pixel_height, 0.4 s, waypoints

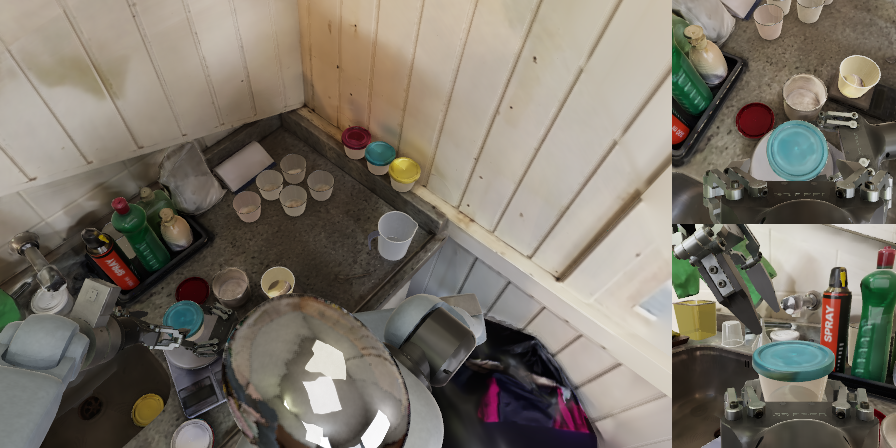R -320 893 338, -95 21 24, 25 0 97, 66. L -323 819 315, 17 87 46, 93 1 -36, 94. Camera 1200, 0 83 55, 100 0 0

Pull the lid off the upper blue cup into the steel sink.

R182325307500500500459 L183320339500500499501
